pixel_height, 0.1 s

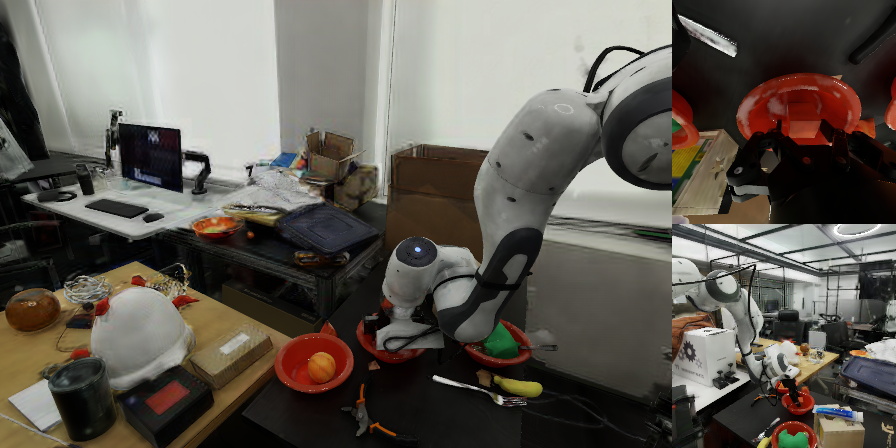R 135 574 688, -3 91 42, -100 -1 -6, 70. Camera 611, 0 37 93, 100 -1 0

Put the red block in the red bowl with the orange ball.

R387337036499500499501
